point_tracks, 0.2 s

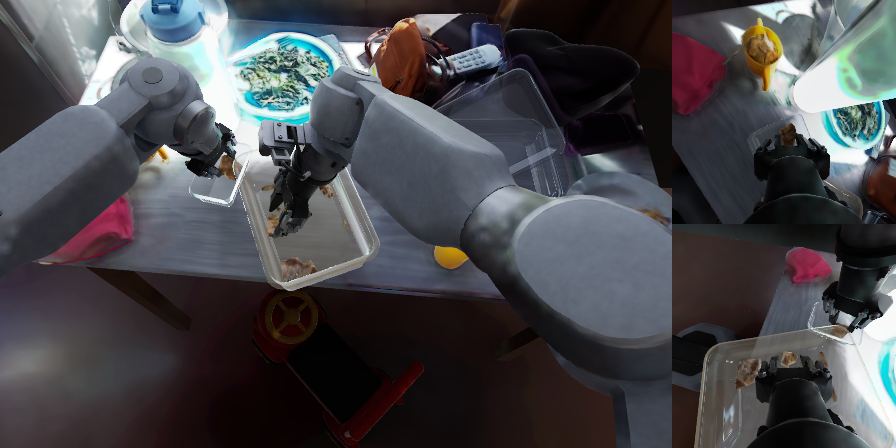R -108 -4 756, -43 45 78, -18 -89 41, 52. L -204 -110 804, 1 11 99, 55 -83 8, 33. Camera 697, -1 -45 -89
0: (299.2, 186.4, 0.663)
1: (276.8, 240.4, 0.742)
2: (272.0, 203.8, 0.771)
10: (206.9, 146.7, 0.685)
11: (234.8, 153.6, 0.806)
12: (218.6, 176.7, 0.802)

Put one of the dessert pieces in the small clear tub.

0: (299.3, 187.2, 0.666)
1: (276.8, 240.9, 0.745)
2: (272.1, 204.2, 0.775)
10: (206.9, 146.7, 0.685)
11: (234.4, 154.1, 0.806)
12: (219.0, 176.1, 0.802)
